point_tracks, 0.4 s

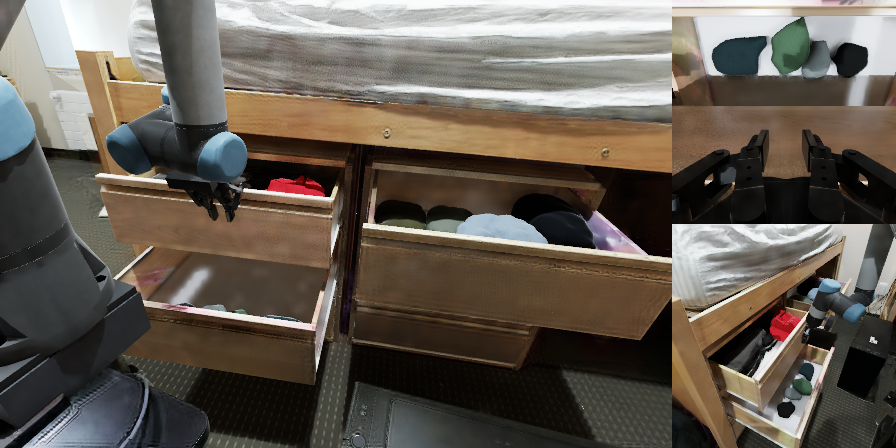R -275 -25 795, -1 72 69, -99 -11 10, 31. Camera -128, 4 -87 -49
0: (208.9, 172.3, 0.711)
1: (231.9, 214.8, 0.792)
2: (211.6, 212.6, 0.797)

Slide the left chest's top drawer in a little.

0: (211.7, 170.0, 0.724)
1: (234.1, 212.0, 0.805)
2: (214.2, 209.9, 0.810)
